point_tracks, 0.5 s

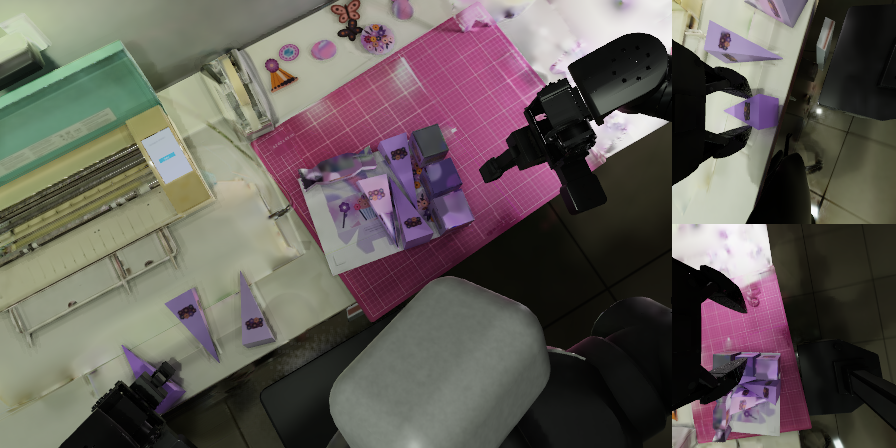R 314 -96 1022, 1 21 98, -93 35 -7, 84. L -345 300 1074, -15 7 99, -69 70 -16, 52. Camera 1140, 0 -21 -98
0: (534.7, 147.3, 0.905)
1: (538.8, 160.3, 1.026)
2: (485.7, 180.3, 1.019)
10: (139.5, 399.0, 0.956)
11: (137.1, 398.6, 1.068)
12: (165.7, 370.0, 1.080)

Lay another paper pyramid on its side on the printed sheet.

0: (534.7, 147.2, 0.905)
1: (539.0, 160.1, 1.026)
2: (485.5, 180.2, 1.019)
10: (139.7, 398.1, 0.957)
11: (139.5, 395.5, 1.070)
12: (163.4, 371.6, 1.080)
